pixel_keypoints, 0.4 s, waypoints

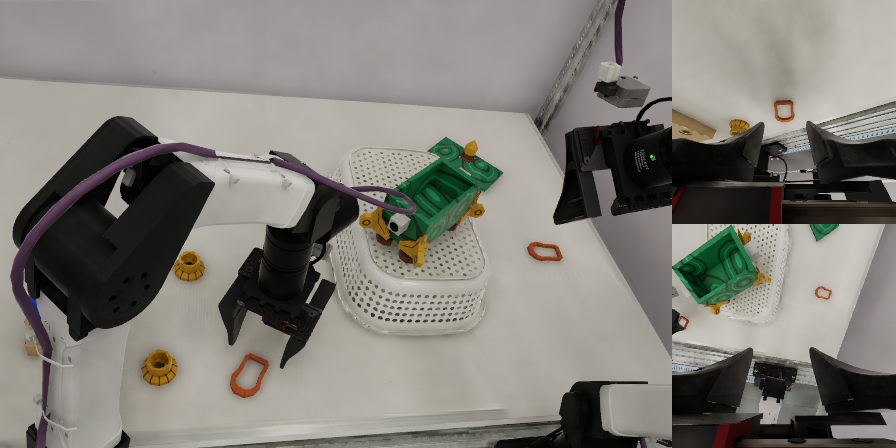R 318 -20 756, -34 14 93, 93 -12 36, 90. L -97 155 784, -19 68 71, 91 38 -13, 69. Camera 731, 19 -68 -71

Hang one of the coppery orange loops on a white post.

R833448500716483499786469501 L434600505455699507397661505
